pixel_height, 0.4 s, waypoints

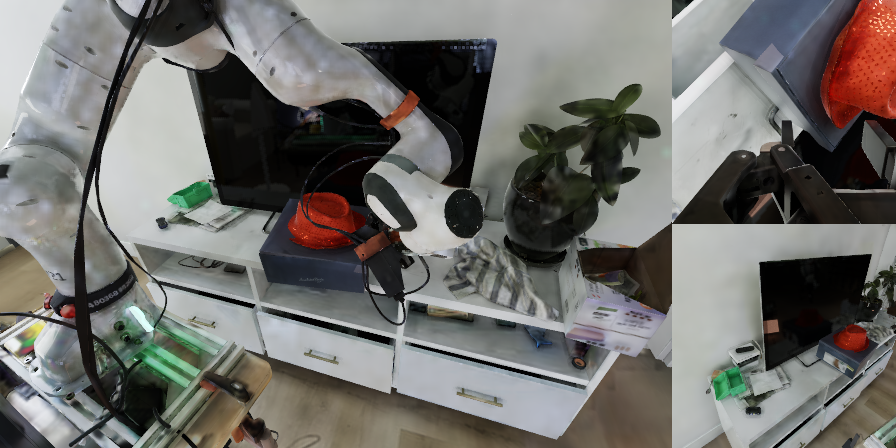R 72 475 618, -28 66 70, -50 -72 49, 52. Camera 906, -3 56 83, 100 5 0

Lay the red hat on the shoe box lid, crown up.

R378245427500500501501
